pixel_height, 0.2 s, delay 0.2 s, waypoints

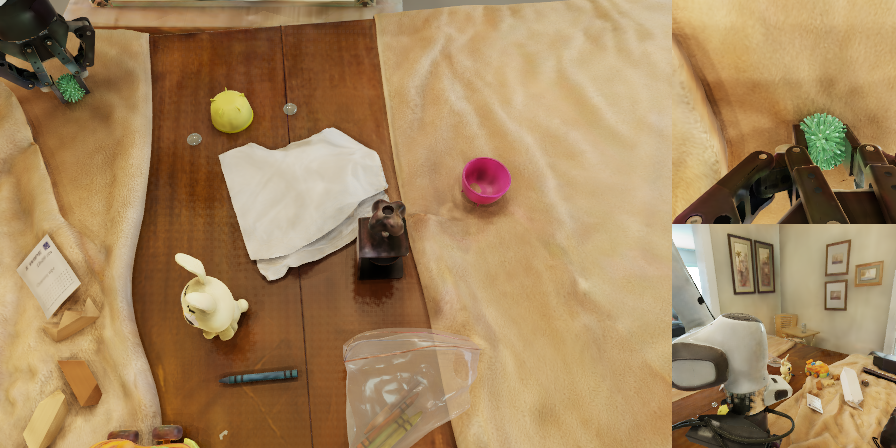R -376 518 480, 0 100 0, 87 0 50, 29. Camera 545, 0 89 45, 100 0 0

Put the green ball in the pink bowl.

R097070079500489500471
